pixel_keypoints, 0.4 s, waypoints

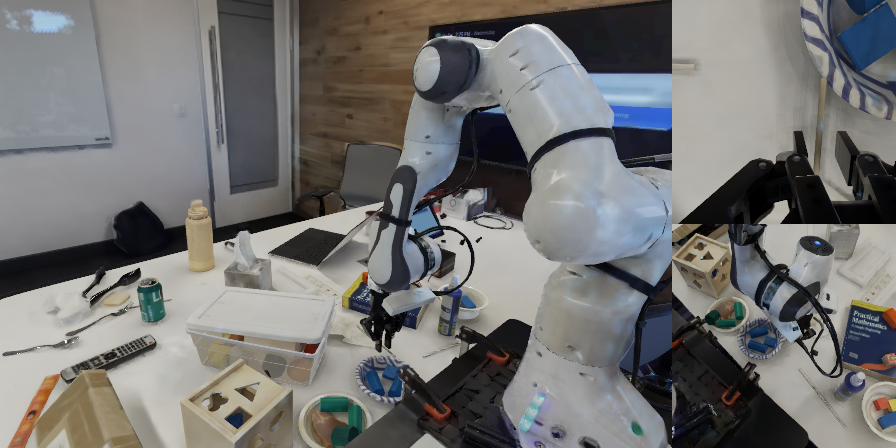R 123 316 980, 1 97 26, -86 14 -49, 26. Camera 667, 4 -94 -35

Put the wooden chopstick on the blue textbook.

R546620506549680500543684513
